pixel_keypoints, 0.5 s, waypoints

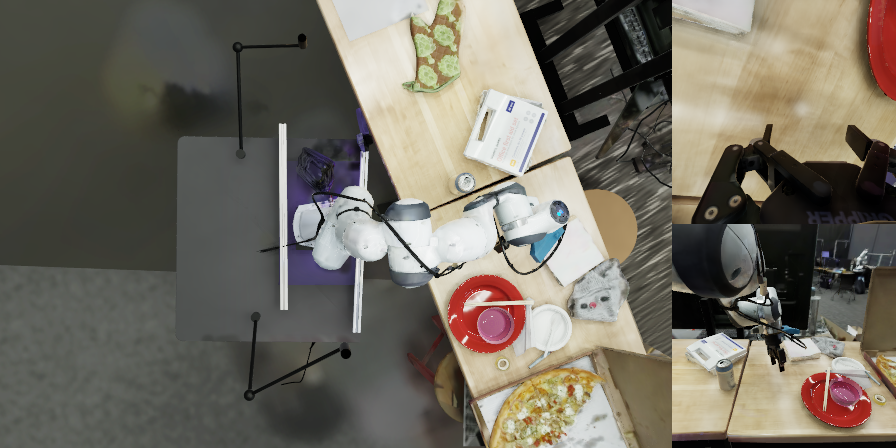R 538 44 1955, -19 23 95, -65 69 -30, 88. Camera 1988, 3 1 -100

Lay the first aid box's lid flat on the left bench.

R689499447680501447663517456
